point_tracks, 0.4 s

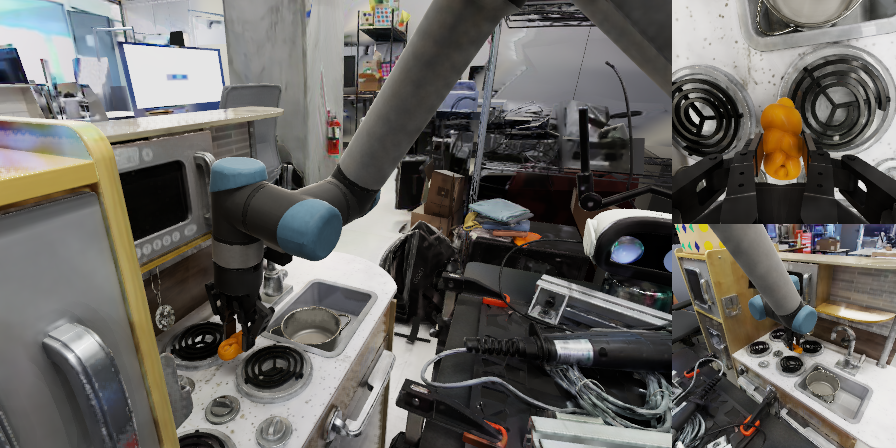R -165 189 627, -11 90 42, 84 31 -45, 33. Camera 482, 0 -93 -37
0: (238.7, 275.6, 0.577)
1: (227.8, 328.4, 0.639)
2: (250.4, 342.1, 0.615)

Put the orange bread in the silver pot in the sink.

0: (269.8, 241.3, 0.591)
1: (263.9, 300.2, 0.645)
2: (272.6, 304.7, 0.636)
